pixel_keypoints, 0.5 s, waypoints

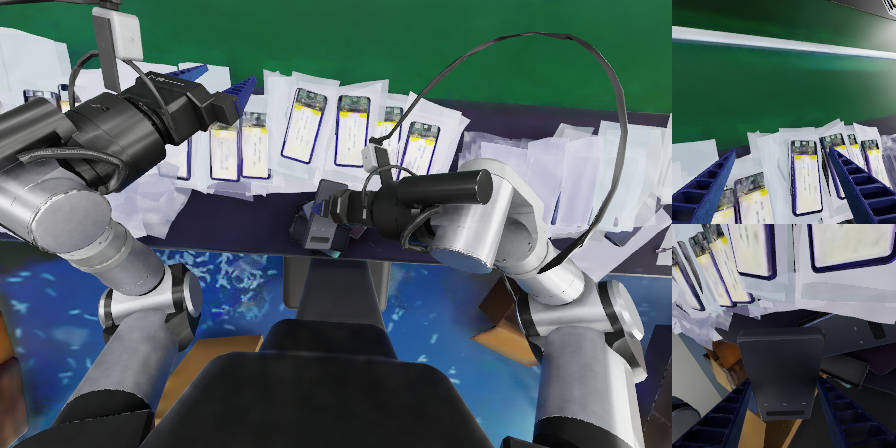R -14 -26 559, -62 -12 78, 78 8 63, 64. L -163 -222 432, 46 -72 51, 88 34 -32, 93. Camera 716, -1 23 -97

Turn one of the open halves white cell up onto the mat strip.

R573403508497392379509408420 L346336565441311484415311584
